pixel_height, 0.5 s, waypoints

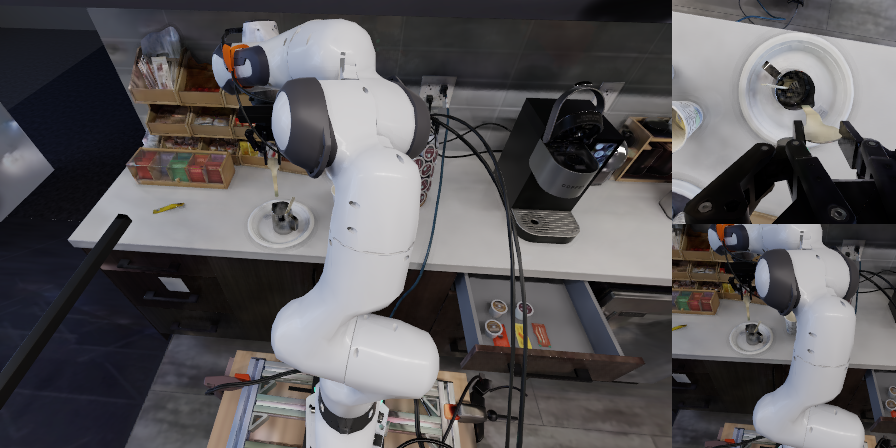R -182 584 777, -2 98 -18, -100 -3 -5, 34. Camera 852, 0 74 67, 100 0 0

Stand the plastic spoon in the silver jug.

R278179198495501493466
